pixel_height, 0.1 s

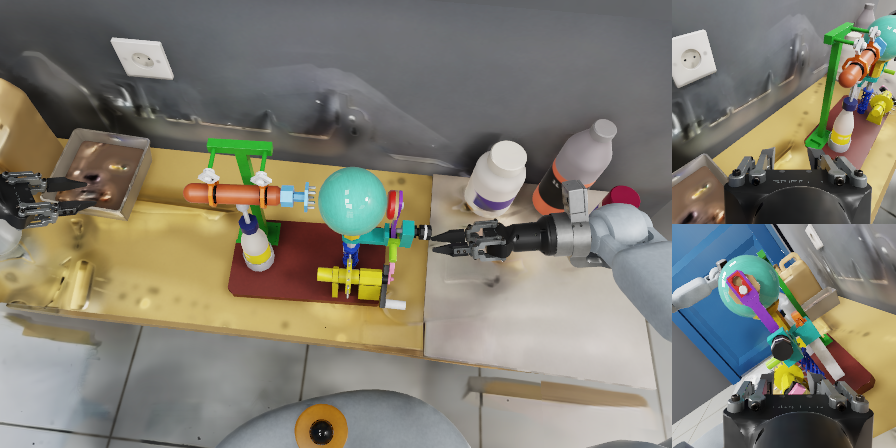R 180 841 397, -98 19 0, 11 59 80, 39. L -407 737 438, 69 57 45, 54 0 -84, 40. Camera 991, 0 89 46, 100 0 0

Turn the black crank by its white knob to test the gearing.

R433256123509501497494 L084194254500500500499
